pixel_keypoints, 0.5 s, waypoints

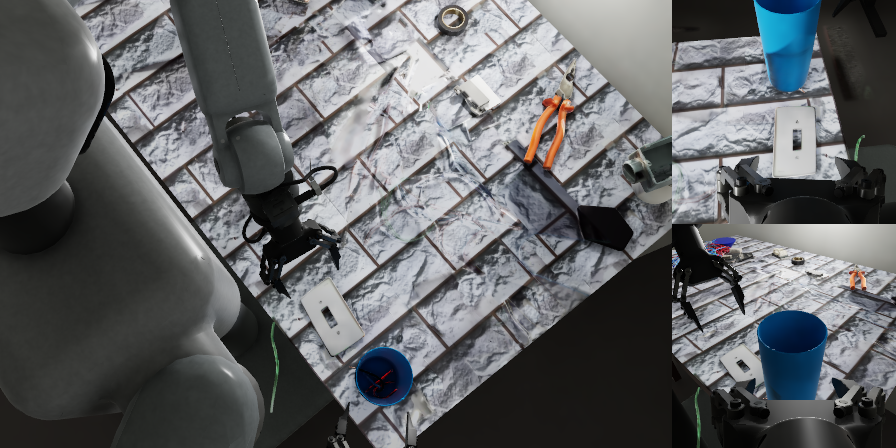R 62 276 982, 12 -65 75, 99 15 -4, 89. L -37 93 1070, 28 65 71, -86 50 -12, 89. Camera 1149, 0 -24 -97

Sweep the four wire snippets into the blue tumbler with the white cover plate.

R533887486503787488579806487 L453515500447613500507559500
